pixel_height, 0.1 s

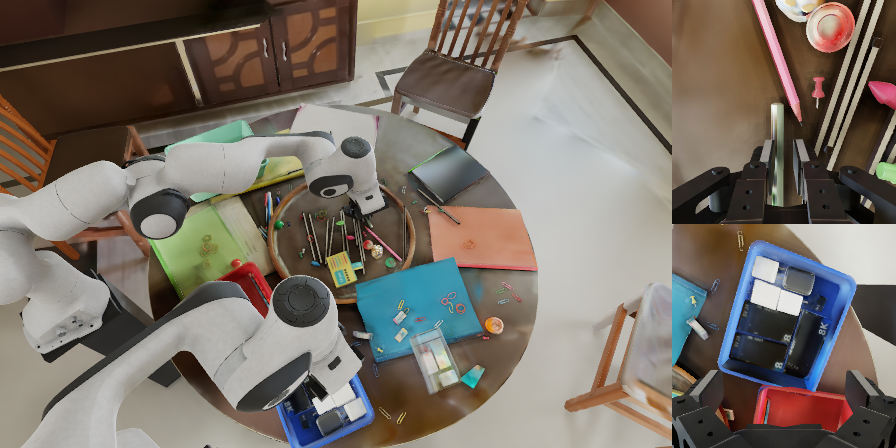R -42 805 180, 0 100 0, -73 0 -69, 85. L 90 1073 675, 13 99 4, -92 14 -36, 15. Camera 1122, 0 86 51, 100 0 0

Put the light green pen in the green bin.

L367215043501501498499
